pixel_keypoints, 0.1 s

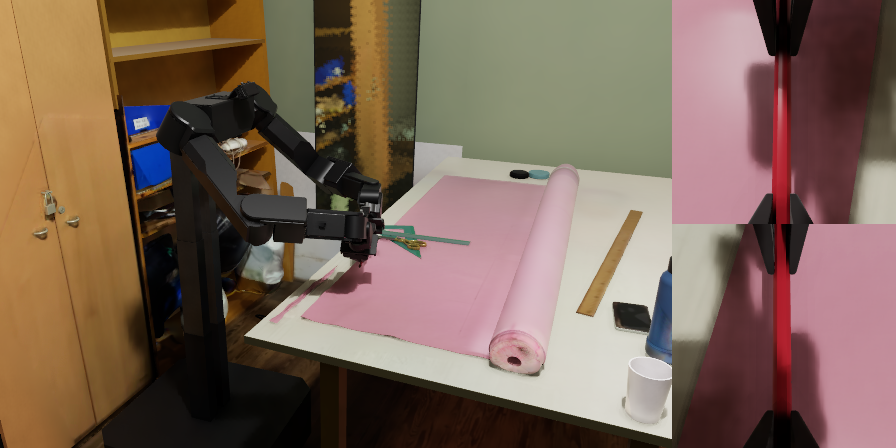R 75 102 1829, 11 54 84, 98 6 -17, 7. L 91 75 1913, -11 93 -34, -99 -5 16, 7. Camera 796, 0 -94 -34

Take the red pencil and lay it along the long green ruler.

R522520500517550501533552499 L533483500527536500533536500
